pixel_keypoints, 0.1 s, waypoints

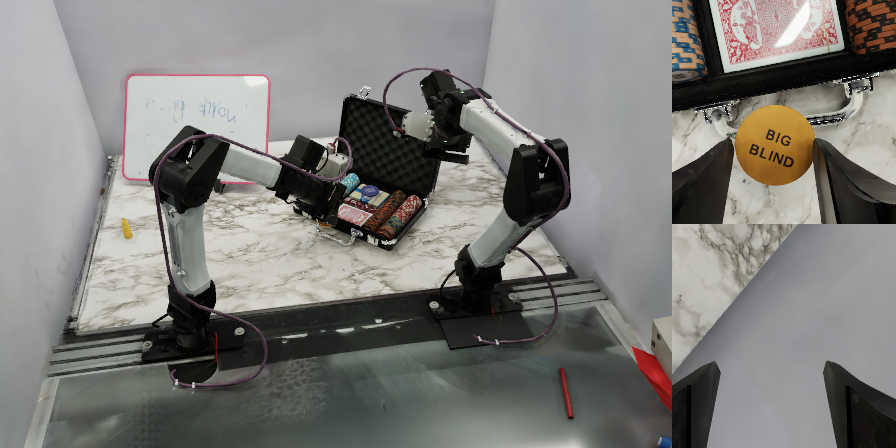R 300 -181 1331, 21 14 97, 20 -97 10, 63. L -22 -21 1383, 50 21 84, 72 43 -54, 48. Camera 928, 0 -78 -63

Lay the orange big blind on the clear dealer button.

R628362501624412500631357501 L478450516512477517494462513
